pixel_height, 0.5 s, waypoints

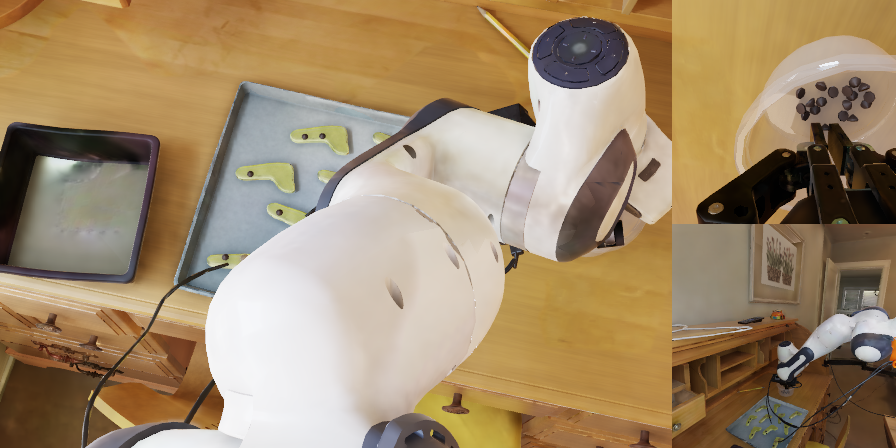R 299 826 335, 35 93 0, 0 0 100, 6. Camera 843, 0 93 36, 100 0 0

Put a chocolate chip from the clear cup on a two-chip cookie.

R596200085500492501494
